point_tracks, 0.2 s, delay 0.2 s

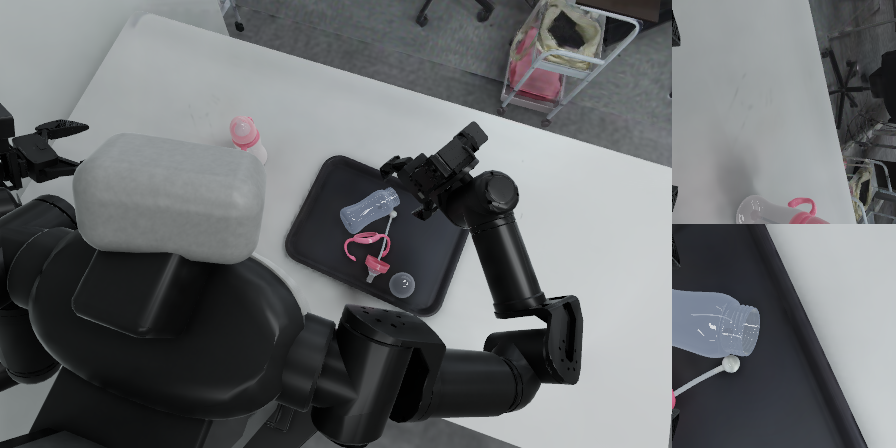R 144 -62 922, -19 20 96, 64 76 -3, 92. L -511 -187 882, 56 -42 72, 73 66 -19, 92. Camera 986, 0 -28 -96
0: (418.4, 181.4, 0.807)
1: (382.5, 178.6, 0.924)
2: (414.0, 215.7, 0.920)
10: (46.7, 155.5, 0.796)
11: (121.2, 155.5, 0.872)
12: (89.7, 124.2, 0.893)

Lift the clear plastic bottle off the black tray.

0: (413.8, 156.2, 0.826)
1: (379.5, 166.0, 0.945)
2: (405.9, 204.5, 0.918)
